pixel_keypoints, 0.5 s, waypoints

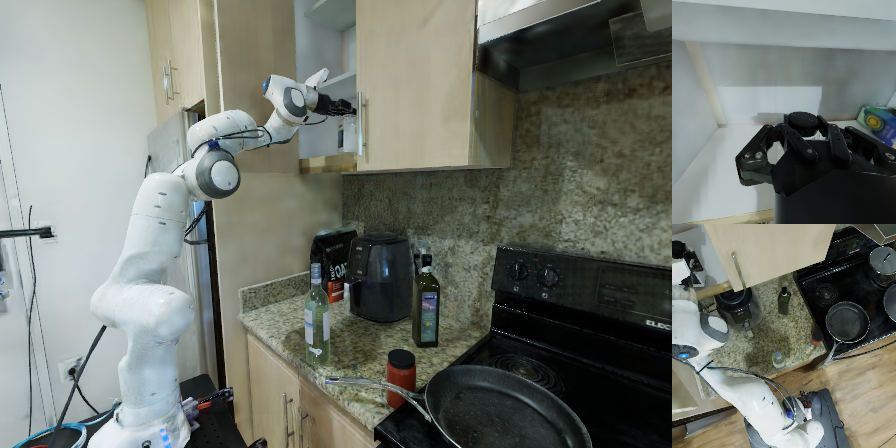R 55 -439 1163, 83 3 56, 56 11 -82, 54. Camera 550, -2 -99 -14

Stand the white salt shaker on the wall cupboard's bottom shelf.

R492330511514341497520339526
